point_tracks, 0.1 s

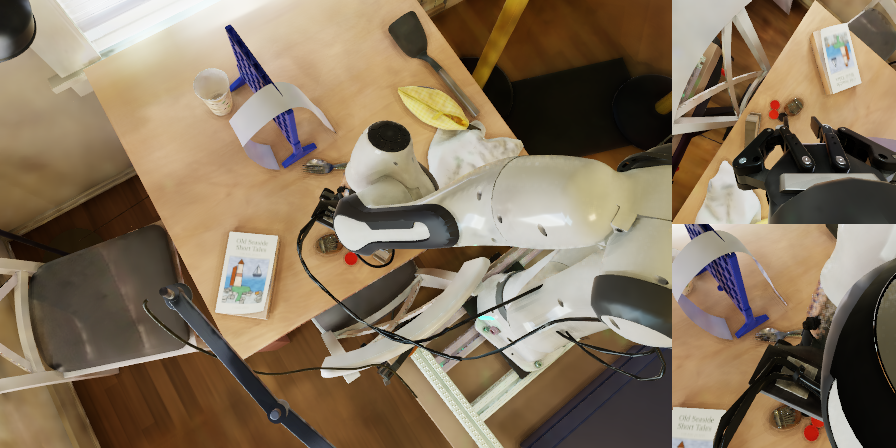R 16 3 1097, -20 42 89, -90 -44 1, 44. Camera 1236, -1 -23 -97
0: (356.1, 200.0, 0.990)
1: (356.5, 231.8, 1.096)
2: (330.1, 218.7, 1.097)

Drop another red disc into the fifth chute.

0: (356.4, 219.6, 1.009)
1: (360.1, 244.4, 1.120)
2: (334.2, 232.5, 1.121)
